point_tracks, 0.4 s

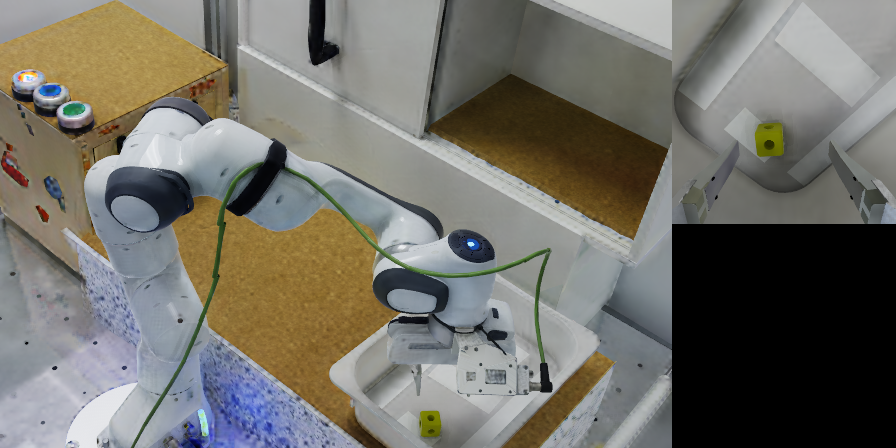R 180 275 1513, -3 75 66, 100 2 2, 80. Camera 1279, 5 -76 -65
0: (452.0, 341.3, 1.433)
1: (413.9, 388.2, 1.512)
2: (473.4, 389.5, 1.513)

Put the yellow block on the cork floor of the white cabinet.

0: (444.3, 350.5, 1.425)
1: (405.5, 398.6, 1.501)
2: (464.9, 398.0, 1.508)
